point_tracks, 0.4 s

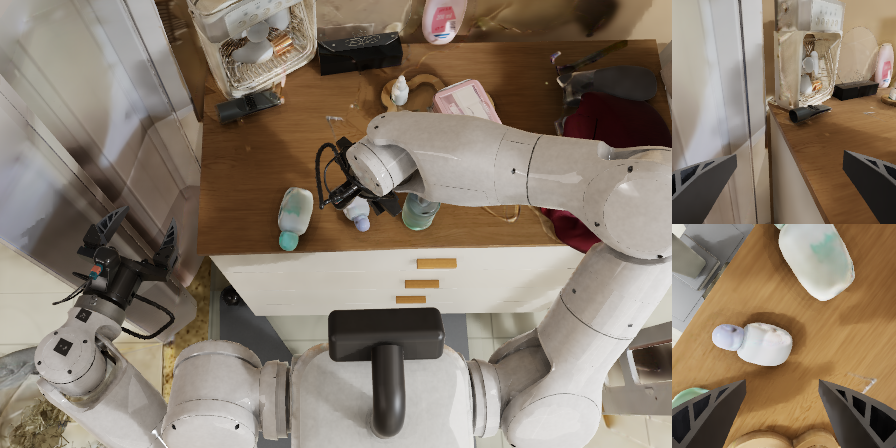R 47 -70 1050, -13 11 99, -62 -79 1, 55. L -312 -8 1011, 25 -81 52, 97 25 -9, 90. Camera 1083, 1 -30 -96
0: (376.5, 169.6, 0.931)
1: (376.5, 200.7, 1.049)
2: (349.7, 166.5, 1.050)
10: (116.2, 281.3, 0.948)
11: (179.3, 227.1, 1.006)
12: (117.3, 210.9, 1.016)

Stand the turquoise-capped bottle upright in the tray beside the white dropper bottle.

0: (334.8, 201.9, 0.926)
1: (349.8, 217.2, 1.047)
2: (314.1, 191.0, 1.044)
10: (116.3, 281.3, 0.948)
11: (179.4, 227.1, 1.006)
12: (117.4, 210.8, 1.016)
